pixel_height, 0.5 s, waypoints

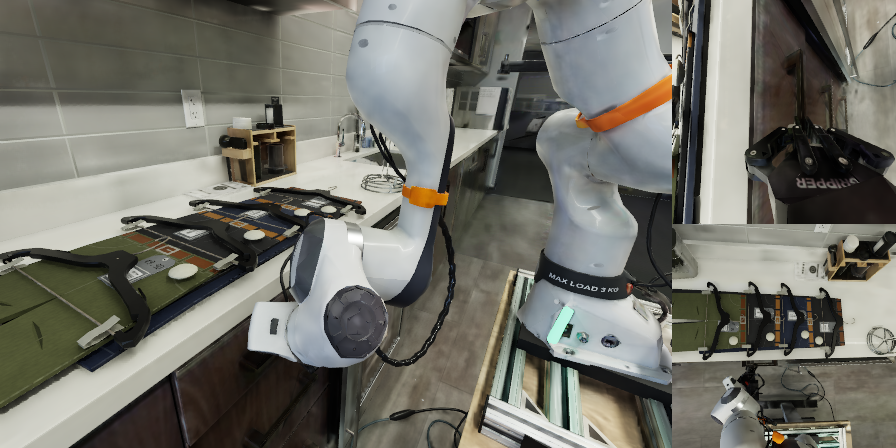R -81 440 494, -32 67 67, 62 68 -39, 14. Camera 523, 1 37 93, 100 -3 0

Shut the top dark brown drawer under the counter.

R276334083501500499486
